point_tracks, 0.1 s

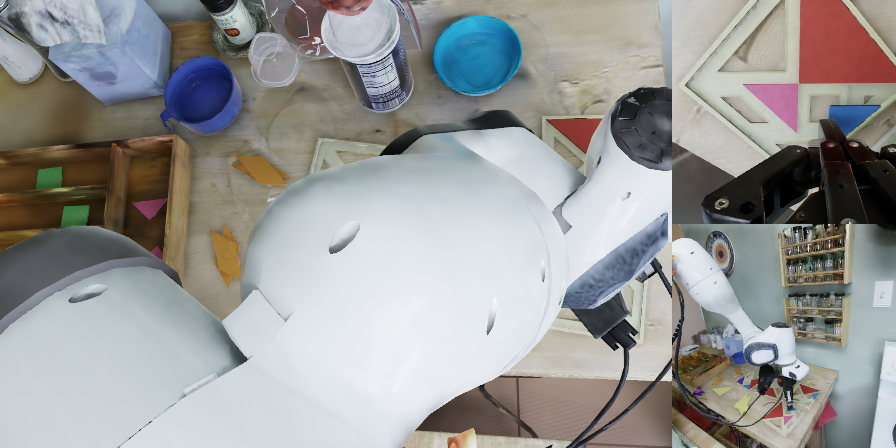R 311 27 798, 24 27 93, -54 -76 37, 0. Camera 856, -23 -29 -93
0: (617.0, 217.9, 0.686)
1: (608.6, 253.7, 0.794)
2: (597.0, 240.4, 0.801)

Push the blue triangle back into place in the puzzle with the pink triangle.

0: (627.7, 216.0, 0.690)
1: (616.3, 254.1, 0.797)
2: (604.6, 240.9, 0.805)
